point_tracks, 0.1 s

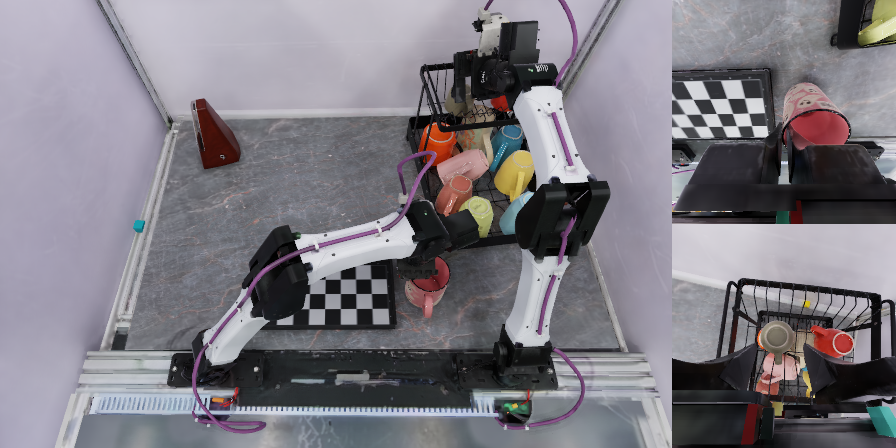R 305 -307 938, -15 -40 91, 98 -19 7, 77. L 158 106 893, 3 19 98, 100 1 -3, 6. Camera 942, -3 -50 -87
0: (497.6, 94.0, 0.830)
1: (450.4, 91.5, 0.935)
2: (491.6, 84.2, 0.942)
10: (419.1, 269.0, 0.776)
11: (415.9, 273.6, 0.893)
12: (403.5, 273.5, 0.894)

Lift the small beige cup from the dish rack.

0: (488.6, 97.4, 0.871)
1: (442.9, 99.1, 0.977)
2: (482.1, 91.4, 0.987)
10: (419.2, 271.7, 0.787)
11: (412.1, 276.9, 0.904)
12: (402.9, 276.6, 0.904)
